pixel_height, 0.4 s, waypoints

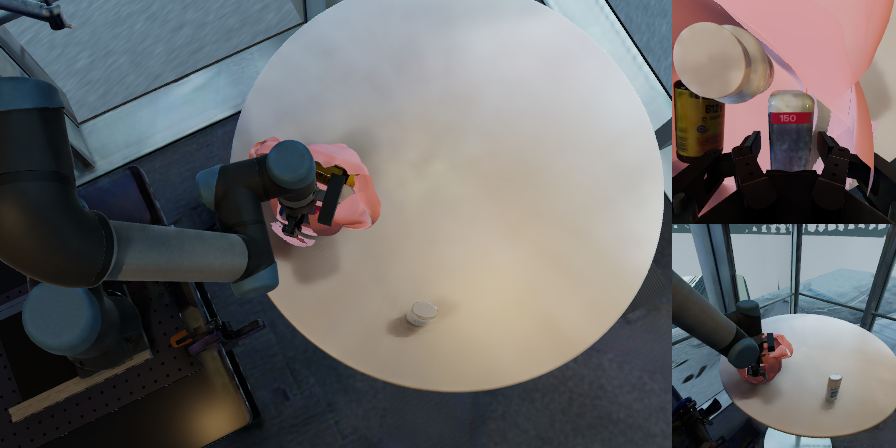R -72 1347 376, 1 100 -1, -28 0 -96, 60. Camera 1395, 0 97 25, 100 0 0

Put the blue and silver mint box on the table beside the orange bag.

R300212044500500500499
